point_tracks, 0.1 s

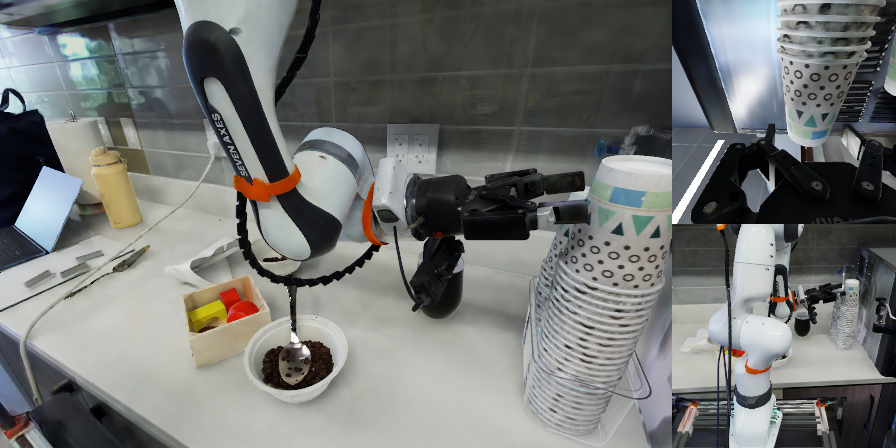R 247 -29 327, 80 -5 -60, 52 -42 74, 76. Camera 425, -4 -91 -41
0: (460.4, 205.0, 0.399)
1: (586.0, 214.0, 0.292)
2: (582.6, 179.3, 0.363)

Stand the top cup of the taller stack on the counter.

0: (489.8, 210.0, 0.386)
1: (633.1, 224.2, 0.281)
2: (618.4, 185.6, 0.353)
